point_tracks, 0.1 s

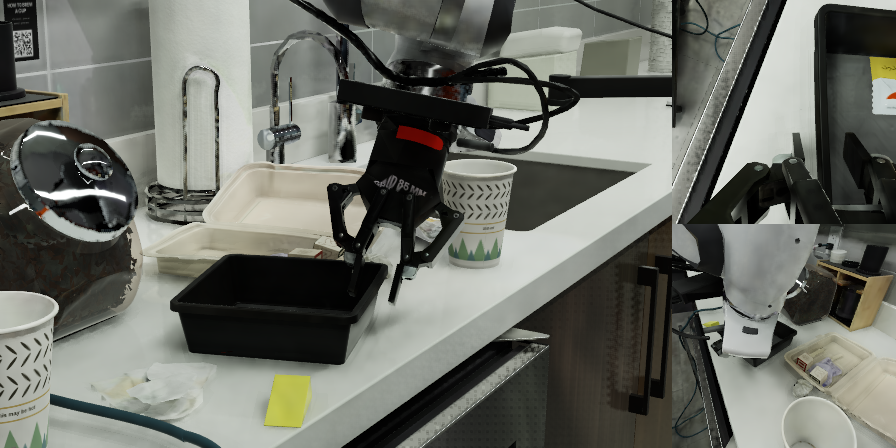R 37 61 1063, -25 94 -21, -96 -22 18, 35. Camera 366, 0 -97 -25
0: (404.7, 170.0, 1.089)
1: (402.8, 294.1, 1.058)
2: (346.6, 280.9, 1.068)

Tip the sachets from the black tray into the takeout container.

0: (405.6, 173.7, 1.086)
1: (403.6, 298.7, 1.057)
2: (347.4, 285.3, 1.067)
